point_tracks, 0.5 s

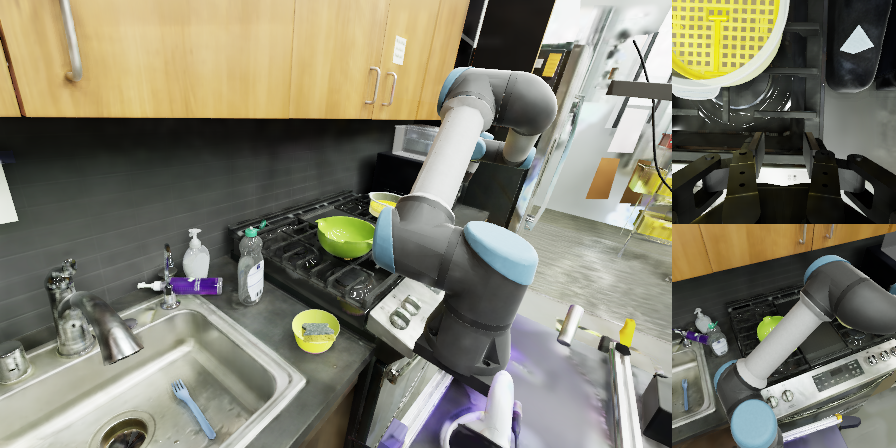R 461 -91 1283, -31 83 46, 56 -23 80, 33. Camera 708, 12 -91 -40
0: (460.4, 176.5, 1.227)
1: (444.3, 203.4, 1.262)
2: (447.8, 201.2, 1.304)

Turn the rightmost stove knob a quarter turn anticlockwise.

0: (493.9, 200.2, 1.177)
1: (474.5, 226.4, 1.219)
2: (476.7, 222.5, 1.261)
